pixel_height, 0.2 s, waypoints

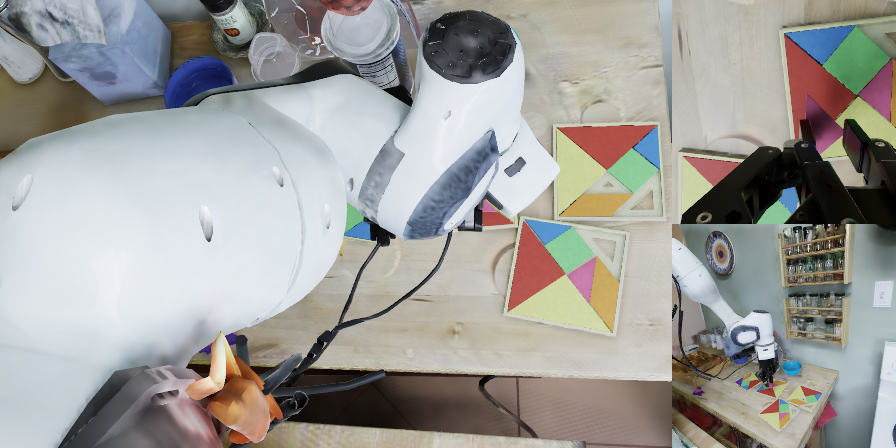R -18 793 278, -3 100 1, 9 0 100, 28. Camera 856, -22 93 30, 97 23 0

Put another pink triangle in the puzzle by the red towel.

R531187053499503496490
